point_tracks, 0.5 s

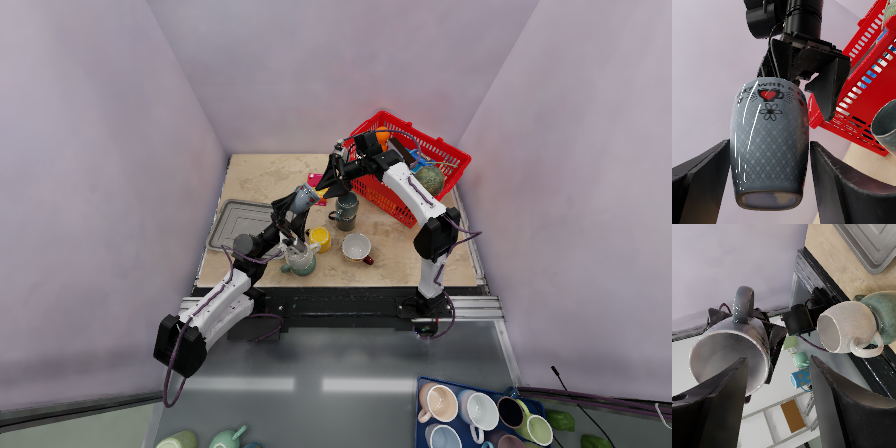R -43 -108 795, -92 27 29, 38 36 85, 52. L -108 -62 751, 77 -64 -3, 51 57 64, 63. Camera 969, 0 -48 -88
0: (357.8, 178.2, 0.759)
1: (317.7, 184.8, 0.764)
2: (327.2, 195.4, 0.825)
10: (270.5, 228.8, 0.755)
11: (308.4, 211.8, 0.777)
12: (292.0, 194.6, 0.724)

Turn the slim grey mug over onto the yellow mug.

0: (350.0, 184.9, 0.749)
1: (309.2, 190.7, 0.754)
2: (319.3, 200.3, 0.817)
10: (270.5, 228.8, 0.755)
11: (304.6, 207.8, 0.764)
12: (296.3, 199.1, 0.737)
